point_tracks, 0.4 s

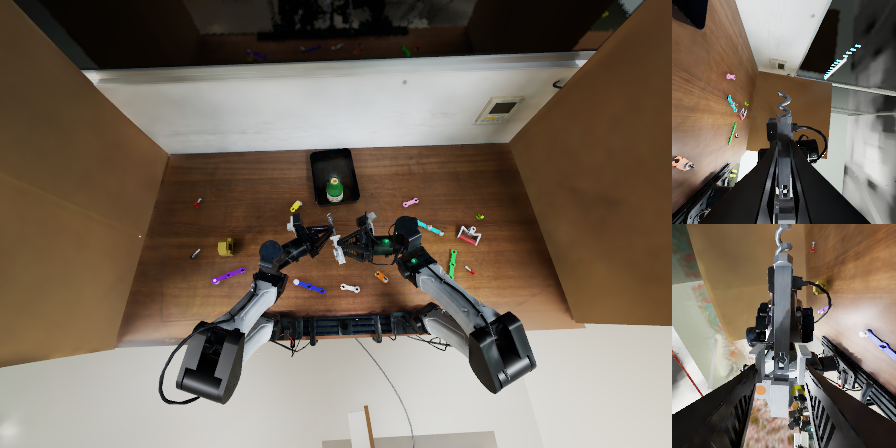R 17 65 680, -99 6 10, 11 48 87, 46. L -20 17 713, 85 -50 18, -11 -49 -86, 13. Camera 910, -1 -37 -93
0: (384.3, 244.7, 0.668)
1: (340.8, 241.8, 0.652)
2: (343.0, 251.2, 0.709)
10: (294.3, 250.4, 0.692)
11: (328.6, 227.1, 0.699)
12: (330.1, 232.3, 0.728)

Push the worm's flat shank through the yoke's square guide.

0: (384.3, 244.7, 0.668)
1: (341.6, 245.3, 0.671)
2: (342.3, 248.2, 0.689)
10: (292.8, 251.6, 0.691)
11: (328.2, 230.3, 0.701)
12: (329.2, 233.4, 0.718)
